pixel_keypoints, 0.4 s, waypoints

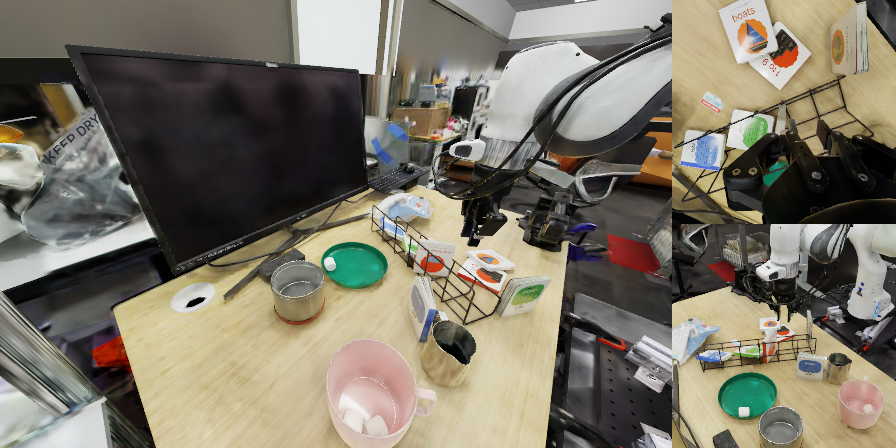R 306 29 532, -2 86 51, -7 51 -86, 33. Camera 444, 1 -86 -51

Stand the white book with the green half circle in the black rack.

R692456425660523432674542438
